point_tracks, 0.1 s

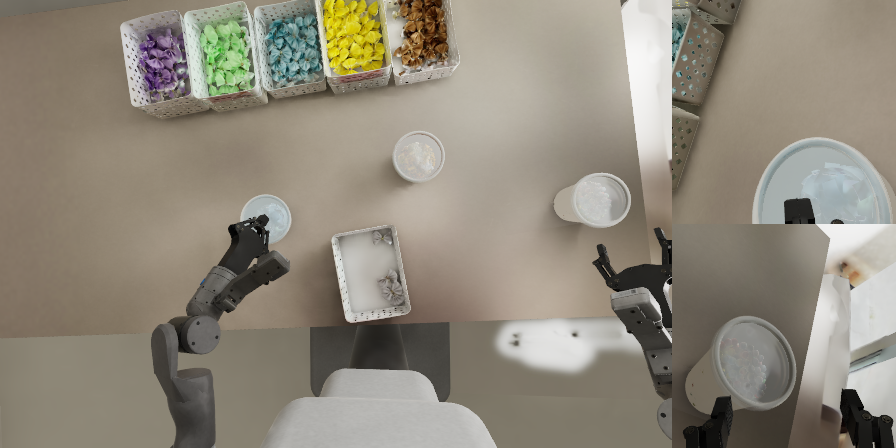R 464 31 624, 4 -88 48, 63 -35 -69, 72. L -143 -10 780, 35 -73 59, 55 67 50, 0. Camera 860, -11 -2 -99
0: (656.7, 319.3, 0.567)
1: (598.4, 252.4, 0.656)
2: (665.4, 234.1, 0.592)
10: (232.8, 266.9, 0.710)
11: (266.9, 222.2, 0.785)
12: (260.4, 215.3, 0.775)

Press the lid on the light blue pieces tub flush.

0: (656.5, 319.3, 0.567)
1: (598.1, 252.5, 0.656)
2: (665.5, 234.1, 0.592)
10: (234.7, 265.9, 0.716)
11: (268.3, 221.7, 0.792)
12: (261.9, 214.9, 0.782)
